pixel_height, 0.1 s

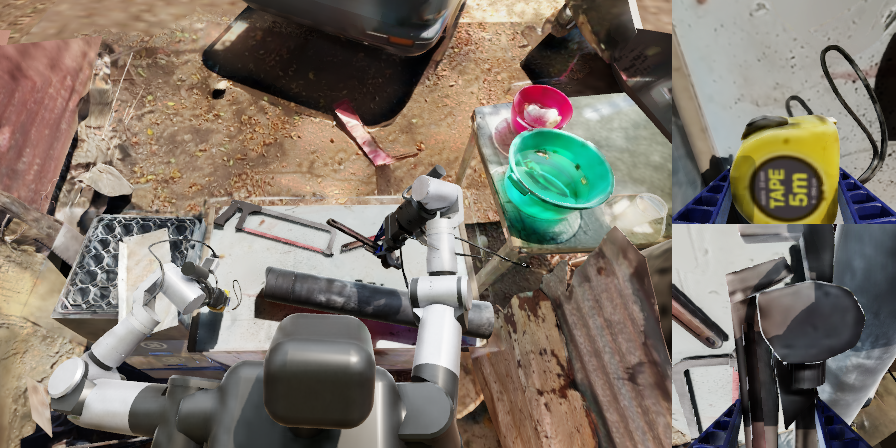R 125 1031 439, -42 89 -16, -8 -21 -97, 47. L -372 1112 295, 3 98 20, 98 1 -20, 64. Camera 1208, 0 89 45, 100 0 0

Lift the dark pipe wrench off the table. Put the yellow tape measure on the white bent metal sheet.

R369245195496505513485 L207293104499497501484
